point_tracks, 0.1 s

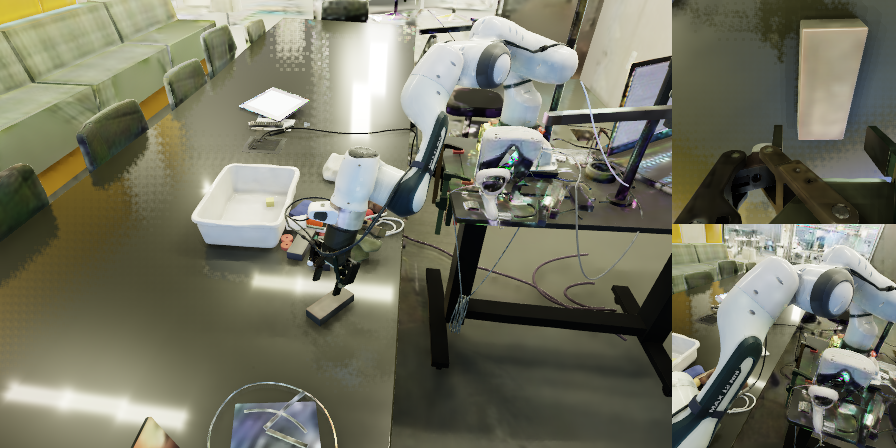R -24 152 1095, -25 91 34, 70 41 -58, 68. Camera 833, 0 -82 -58
0: (338.6, 242.2, 1.054)
1: (314.2, 276.9, 1.121)
2: (338.8, 294.6, 1.069)

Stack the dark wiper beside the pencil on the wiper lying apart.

0: (336.2, 216.2, 1.114)
1: (312.8, 255.2, 1.162)
2: (342.2, 266.2, 1.124)
